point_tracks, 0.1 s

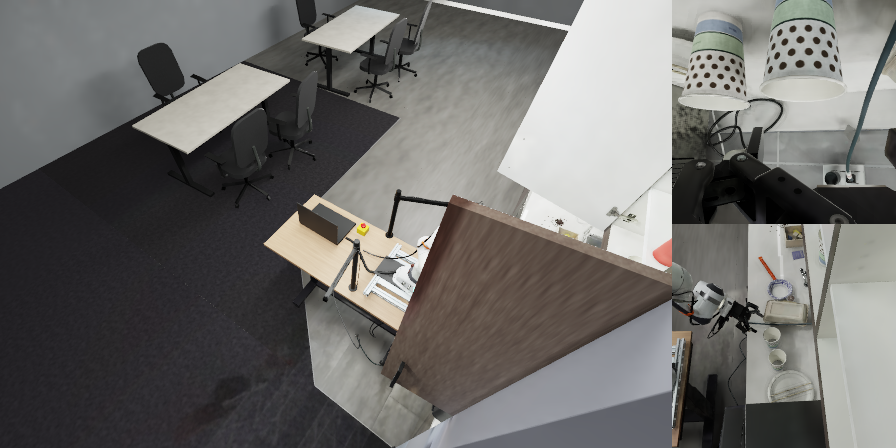R 1045 396 1877, 47 88 -6, 84 -42 35, 89. Camera 1880, 0 -62 -78
0: (502.5, 272.8, 1.885)
1: (506.7, 295.5, 1.859)
2: (518.6, 286.4, 1.896)

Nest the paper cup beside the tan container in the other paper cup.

0: (496.7, 276.4, 1.934)
1: (500.2, 298.6, 1.908)
2: (512.3, 290.0, 1.944)
